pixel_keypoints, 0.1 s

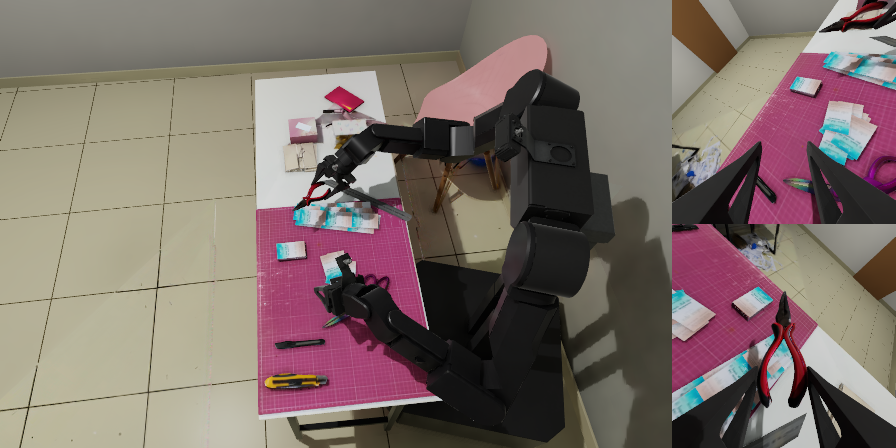R -43 -99 1377, -66 65 38, -67 -73 10, 55. L -26 156 1186, -65 -13 75, 74 -32 59, 51. Camera 1223, 0 -53 -85

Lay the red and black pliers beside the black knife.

R524411480501464481490449473 L524594501509568508483572507
